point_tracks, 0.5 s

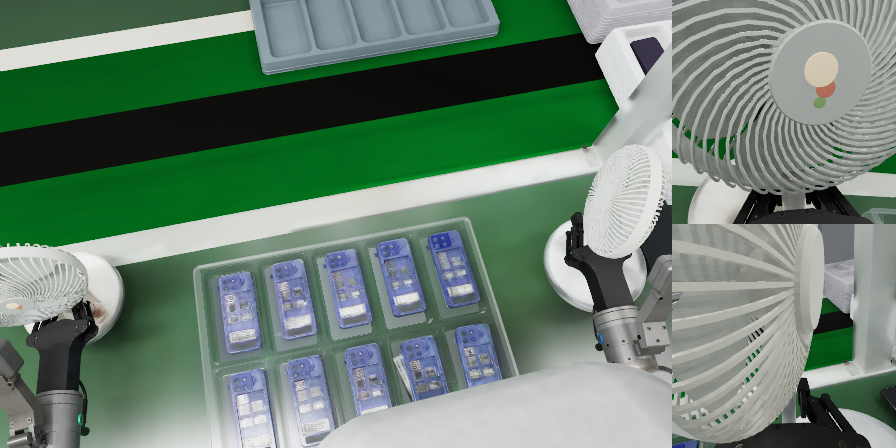R 366 -6 807, -10 -89 44, 99 -4 15, 19. L -373 98 759, -17 -84 51, 96 -26 -11, 19. Camera 887, 0 -39 -92
0: (612.1, 298.0, 0.755)
1: (573.7, 220.5, 0.804)
2: (597.9, 219.4, 0.810)
10: (58.4, 381.4, 0.698)
11: (78.5, 291.8, 0.757)
12: (53.0, 298.8, 0.761)

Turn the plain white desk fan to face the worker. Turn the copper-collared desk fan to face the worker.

0: (643.2, 323.7, 0.752)
1: (581.8, 254.9, 0.798)
2: (592.3, 249.6, 0.803)
10: (98.2, 382.1, 0.702)
11: (81.6, 300.9, 0.758)
12: (69.0, 308.8, 0.758)
